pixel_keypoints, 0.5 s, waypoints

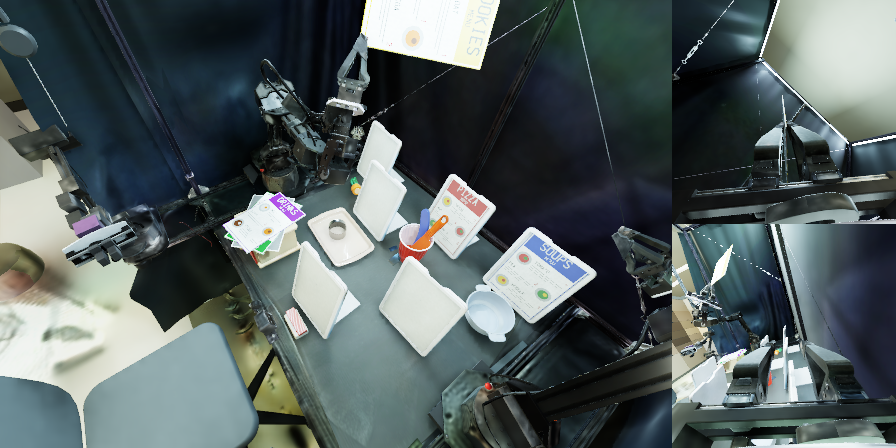R 578 22 574, -49 -81 33, 79 -26 55, 35. L 44 -300 474, 17 -94 -28, 0 28 -96, 1. Camera 772, 0 -64 -77

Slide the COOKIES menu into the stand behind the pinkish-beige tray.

R762491541722424474723413496 L513343500527228505525233495
